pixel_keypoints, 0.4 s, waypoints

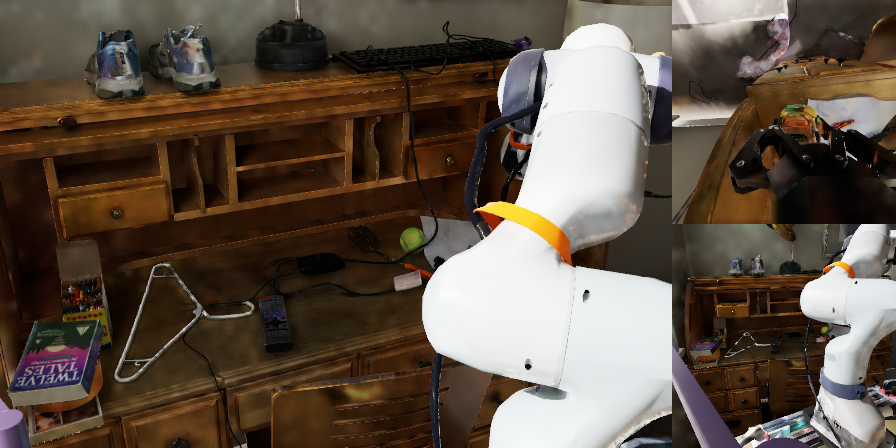R 472 40 1377, 6 76 65, -96 21 -15, 60. Camera 715, 0 -90 -43

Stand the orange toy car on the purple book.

R728453454726518456709525460
